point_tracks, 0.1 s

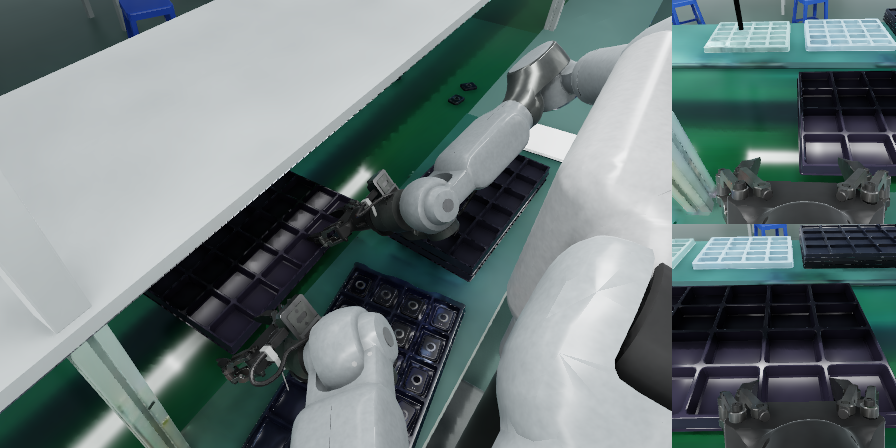R -35 7 1020, -65 14 75, 54 -61 58, 79. L -156 185 743, -63 13 76, 56 -60 57, 89. Camera 826, 0 -69 -72
0: (357.3, 219.3, 0.930)
1: (306.9, 241.7, 0.991)
2: (332.3, 213.8, 1.048)
10: (279.1, 344.5, 0.652)
11: (260.5, 315.5, 0.775)
12: (214.1, 366.4, 0.712)

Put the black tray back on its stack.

0: (373.7, 215.5, 0.938)
1: (327.9, 232.2, 1.012)
2: (342.6, 215.9, 1.046)
10: (279.1, 344.7, 0.652)
11: (260.6, 315.4, 0.775)
12: (214.0, 366.6, 0.712)
